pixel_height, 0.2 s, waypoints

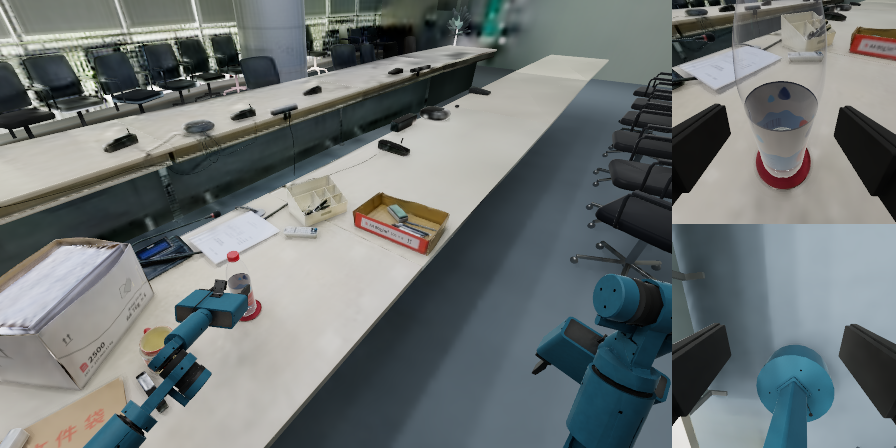R 425 593 320, 0 97 24, 71 17 -68, 72. L -281 657 618, 13 37 92, 99 0 -14, 72. Base. Camera 797, 0 58 82, 100 0 0

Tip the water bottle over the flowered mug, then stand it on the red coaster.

R560383204500500500500 L231290146500500500500 B500500500
